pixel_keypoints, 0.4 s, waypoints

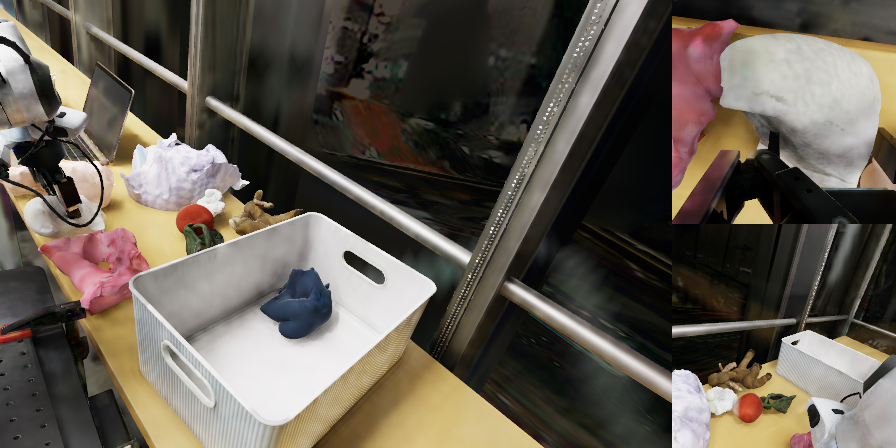R -540 -31 812, -7 77 64, -77 -45 45, 69. Camera 538, 22 -85 -48

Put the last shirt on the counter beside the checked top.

R229321412265429417239400424
